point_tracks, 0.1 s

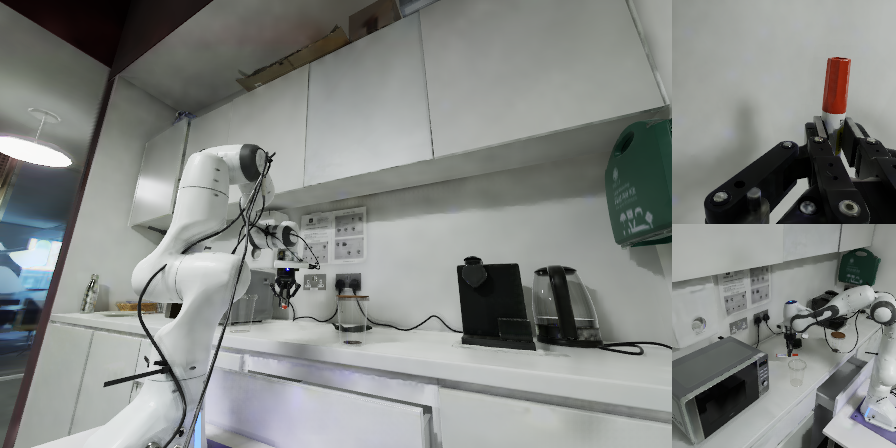R -211 329 1091, -2 97 -26, -96 -10 -27, 17. Camera 530, 2 -96 26
0: (286.0, 275.2, 1.123)
1: (288.5, 305.3, 1.096)
2: (279.2, 305.2, 1.086)

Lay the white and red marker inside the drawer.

0: (290.0, 267.1, 1.089)
1: (290.6, 298.0, 1.058)
2: (285.4, 297.9, 1.056)
